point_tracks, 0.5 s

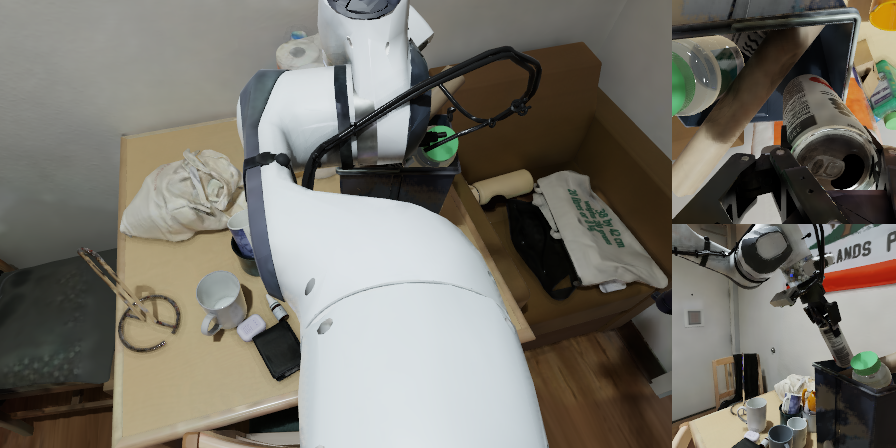R 41 -180 690, 6 5 100, -99 -9 6, 50. Camera 919, 0 -57 -82
0: (361.6, 83.5, 0.570)
1: (383.1, 113.5, 0.688)
2: (339.8, 110.4, 0.692)

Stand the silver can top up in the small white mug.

0: (273.0, 50.3, 0.513)
1: (308.9, 108.2, 0.626)
2: (261.2, 110.3, 0.626)
